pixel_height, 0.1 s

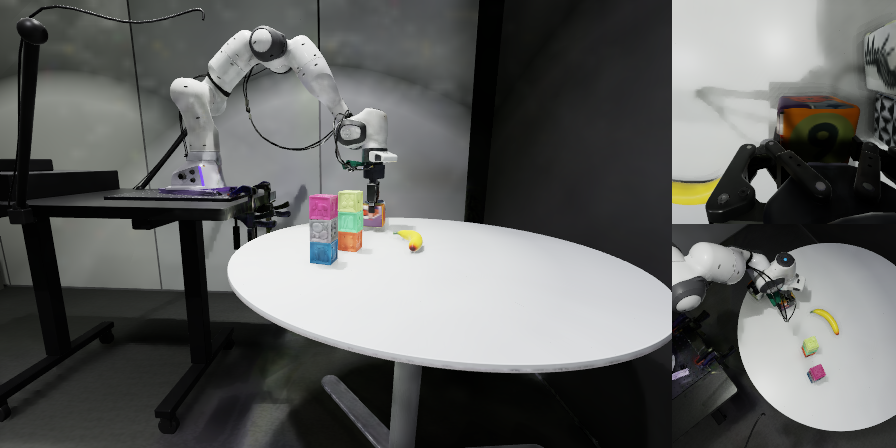R 132 179 1116, -1 100 -1, 25 1 97, 71. Camera 245, 0 20 98, 100 0 0

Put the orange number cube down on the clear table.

R375213058501500499460
